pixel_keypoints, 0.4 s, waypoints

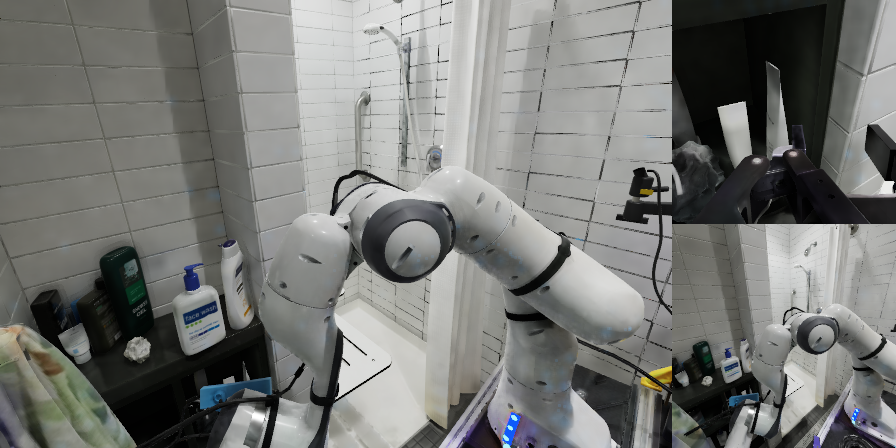R -192 408 796, -9 -2 100, 99 -9 9, 50. Camera 639, -4 -94 -34

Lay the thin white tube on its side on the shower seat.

R401792509390746499422735510
